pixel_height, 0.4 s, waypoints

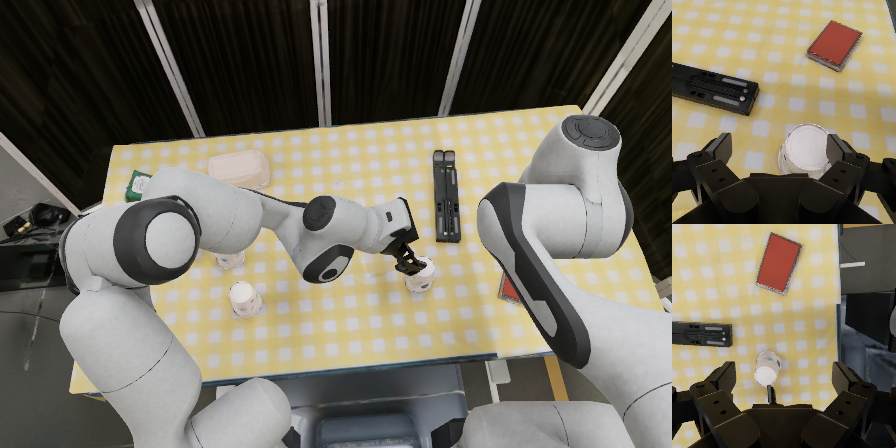R 301 808 388, -1 100 2, -1 2 -100, 85. L 159 1000 470, 64 76 14, 20 1 -98, 85. Camera 1121, -2 88 47, 100 2 0

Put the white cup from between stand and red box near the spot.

R510243313 L413261110500513494501
